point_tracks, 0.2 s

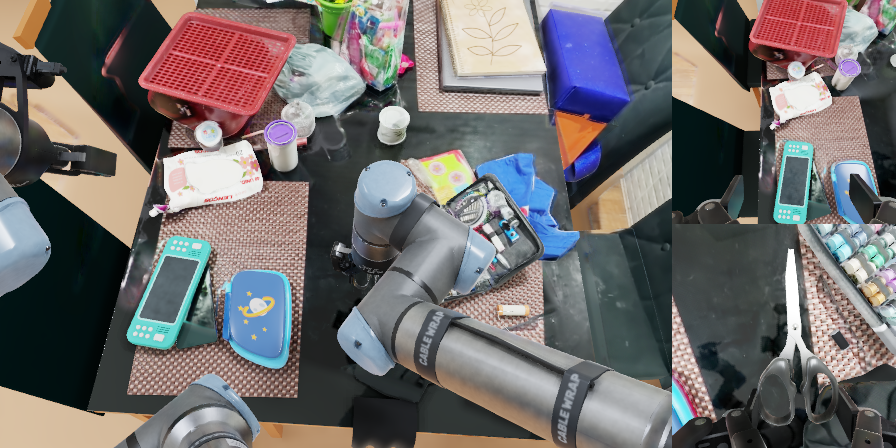R 61 102 954, 0 48 88, 96 26 -14, 65. L -331 -72 689, 4 3 100, 100 6 -4, 88. Camera 978, 0 -48 -88
0: (375.4, 252.4, 0.849)
1: (347.8, 275.6, 0.960)
2: (394.1, 288.8, 0.949)
10: (15.8, 151.3, 0.569)
11: (116.9, 169.5, 0.687)
12: (34.2, 164.7, 0.692)

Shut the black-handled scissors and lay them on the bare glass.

0: (347.4, 257.1, 0.907)
1: (334.7, 281.5, 1.015)
2: (357.6, 288.1, 1.009)
